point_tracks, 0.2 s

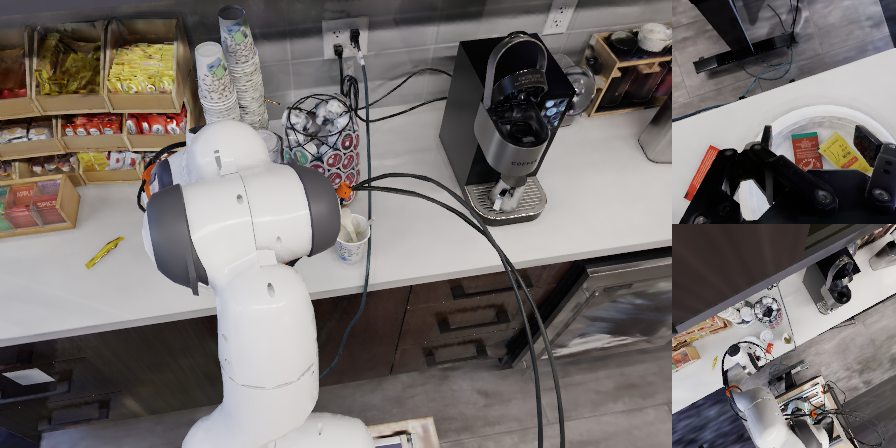R -267 95 1164, -6 81 59, -99 -14 9, 79. Camera 1078, -1 -58 -81
0: (215.7, 223.0, 1.093)
1: (240.8, 268.1, 1.159)
2: (199.6, 262.0, 1.168)

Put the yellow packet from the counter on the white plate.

0: (207.3, 223.4, 1.100)
1: (232.8, 270.0, 1.161)
2: (190.7, 261.1, 1.177)
